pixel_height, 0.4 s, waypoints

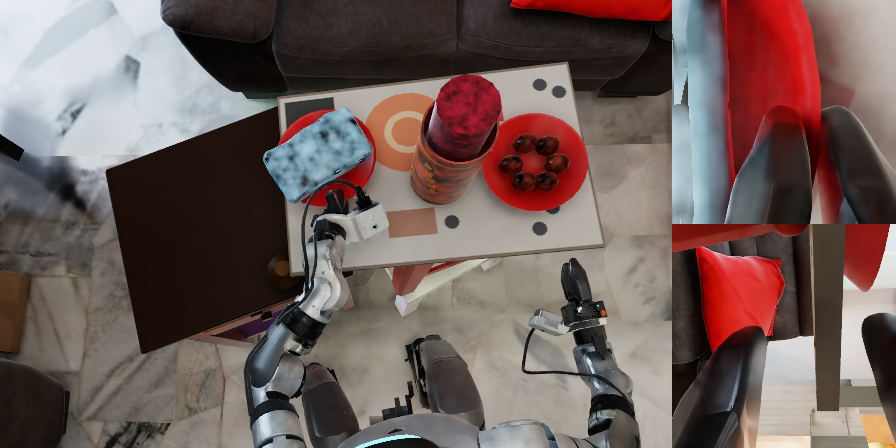R 333 1039 160, -17 1 98, 0 -100 1, 38. L -55 989 273, 11 66 74, 28 69 -66, 7. Camera 1852, -6 97 22, 100 6 0

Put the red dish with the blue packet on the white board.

R571267813500500500499 L350195860501504499493
